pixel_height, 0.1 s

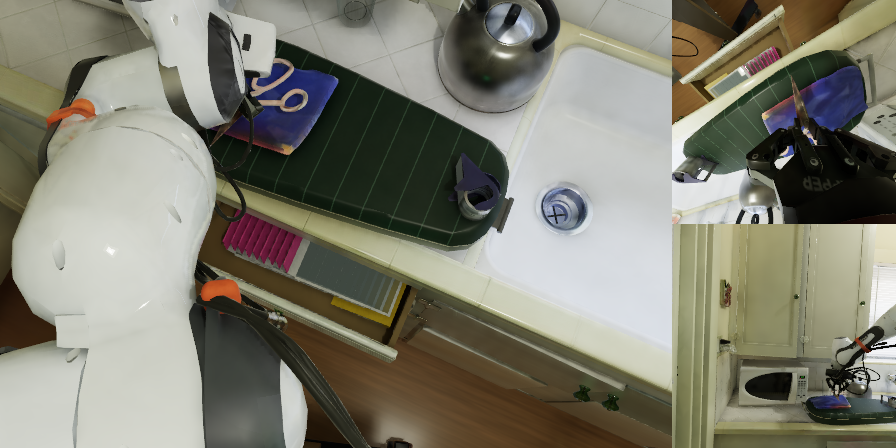R -141 843 436, 11 99 10, -61 -1 79, 23. Camera 997, 0 96 28, 100 0 0

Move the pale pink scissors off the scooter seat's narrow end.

R223091152501490497477
